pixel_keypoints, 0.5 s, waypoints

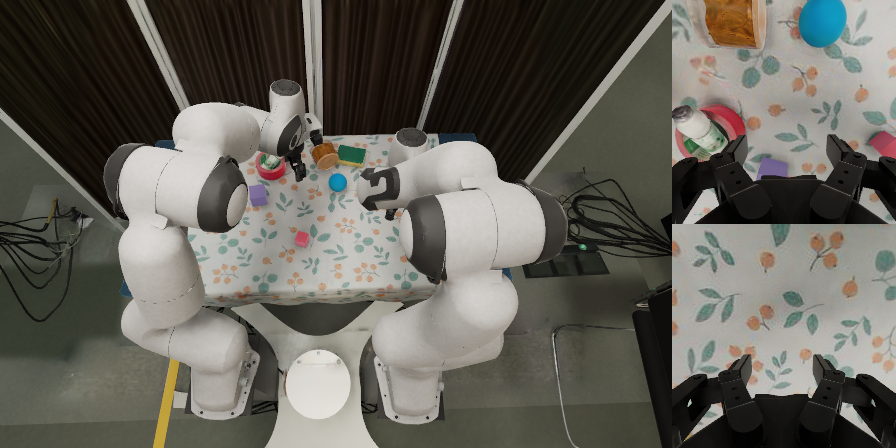R 170 -50 1189, -1 45 89, -31 85 -43, 61. L -132 -171 1225, -4 47 88, 46 79 -40, 77. Camera 1144, 1 -46 -89

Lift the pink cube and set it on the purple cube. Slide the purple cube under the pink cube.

R495467494498482493491512497 L430392496450435505423420488
